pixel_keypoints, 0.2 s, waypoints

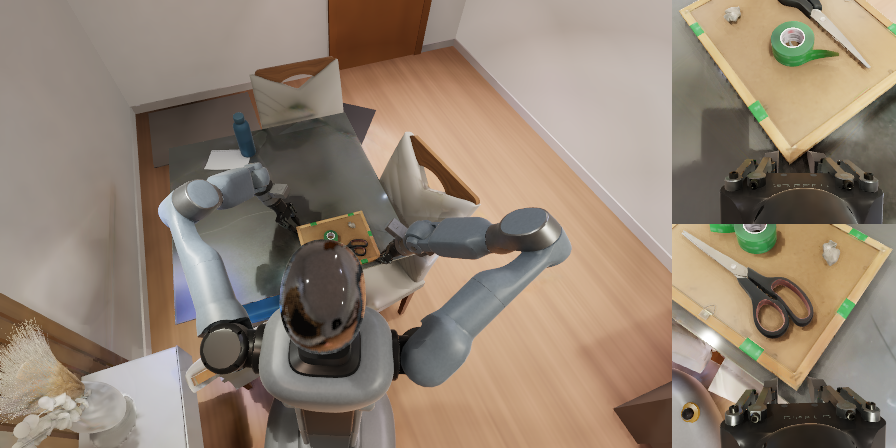R 163 126 1333, -32 31 90, 59 -68 44, 32. L -152 18 1400, 40 59 70, -33 81 -48, 32. Camera 1198, 0 -55 -83

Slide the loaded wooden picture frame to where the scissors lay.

R558530504540548505545536502 L448476500462510502465497498
